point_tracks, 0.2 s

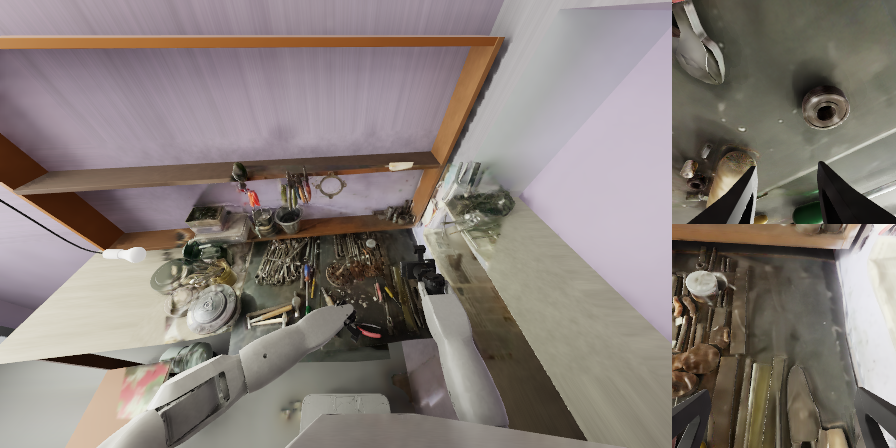R 342 172 834, 7 -16 98, 99 -10 -9, 89. L -6 419 806, -17 56 81, -61 59 -54, 38. Base. Camera 924, 0 -69 -73
0: (423.5, 274.3, 0.716)
1: (400.5, 263.9, 0.839)
2: (425.8, 261.9, 0.829)
10: (339.8, 317.2, 0.709)
11: (330.4, 327.7, 0.791)
12: (338.6, 316.1, 0.822)
base: (0.000, 0.000, 0.000)

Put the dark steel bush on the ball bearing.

0: (423.4, 274.3, 0.716)
1: (400.5, 263.8, 0.839)
2: (425.8, 261.8, 0.829)
10: (340.3, 311.9, 0.719)
11: (331.6, 324.0, 0.797)
12: (338.0, 312.0, 0.830)
base: (0.000, 0.000, -0.001)
